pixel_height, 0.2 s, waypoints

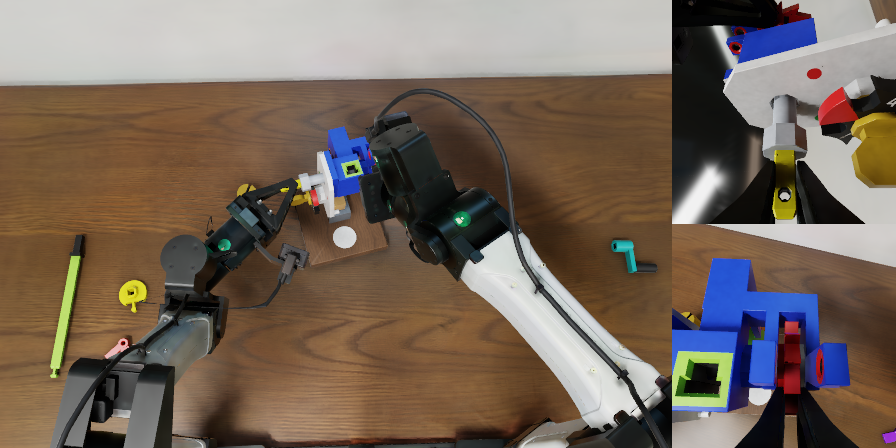R 69 669 349, -21 72 66, 96 1 29, 7. L -66 682 333, 70 -10 71, -7 98 21, 11. Camera 932, 0 93 38, 100 0 0

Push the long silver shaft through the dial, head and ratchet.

R384175263499501500493 L290188250500500501489
